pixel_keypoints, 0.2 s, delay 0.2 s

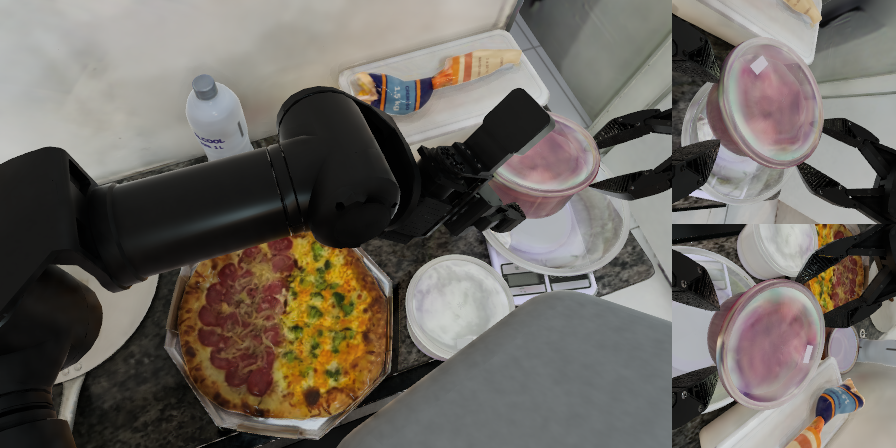R 359 -80 652, -68 21 70, 10 -92 38, 56. L 222 -47 637, 61 -9 79, 53 78 -32, 56. Camera 754, 0 -41 -91

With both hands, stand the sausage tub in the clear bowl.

R864386511770463508763396506 L647463509696487507663428505
